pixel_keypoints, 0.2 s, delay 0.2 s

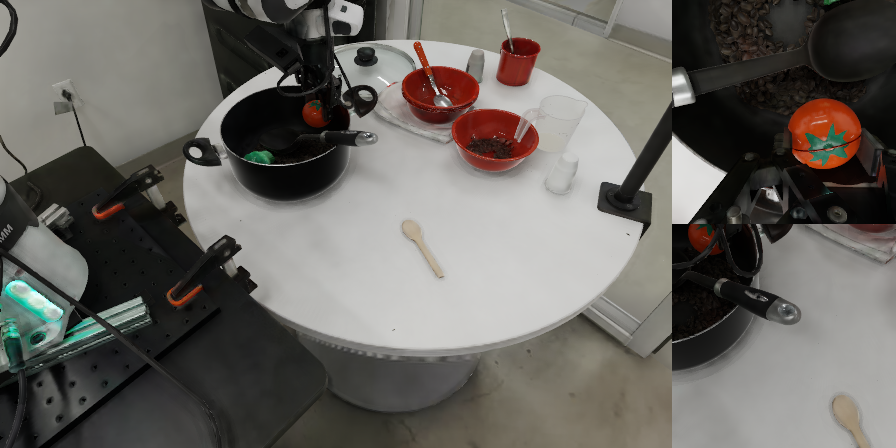R -33 -225 901, 5 66 75, -58 -60 56, 55. Camera 617, -4 -66 -75

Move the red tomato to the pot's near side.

R451231404466331427453320401
